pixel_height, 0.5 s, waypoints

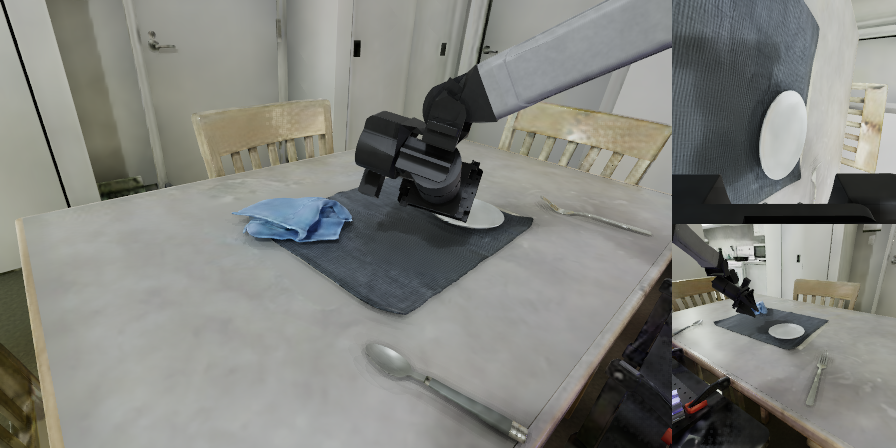R 219 230 520, 33 53 78, 28 -85 45, 26. Camera 314, 2 47 88, 100 -5 0

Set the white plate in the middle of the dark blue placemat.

R465220050501499490499
